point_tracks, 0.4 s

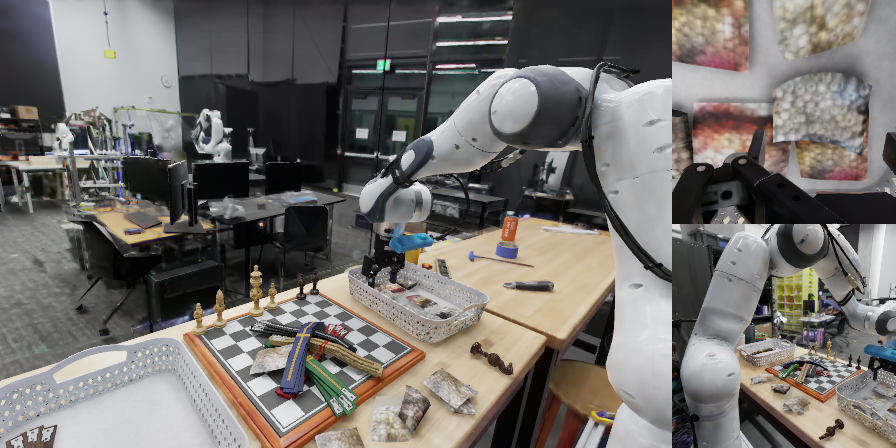R 135 182 950, -7 97 23, -80 9 -59, 82. Camera 443, 6 -97 -24
0: (386.2, 247.1, 0.922)
1: (394.1, 282.8, 0.980)
2: (369.1, 289.8, 0.920)

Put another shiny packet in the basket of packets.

0: (382.9, 245.9, 0.932)
1: (390.8, 281.1, 0.991)
2: (366.1, 288.2, 0.931)
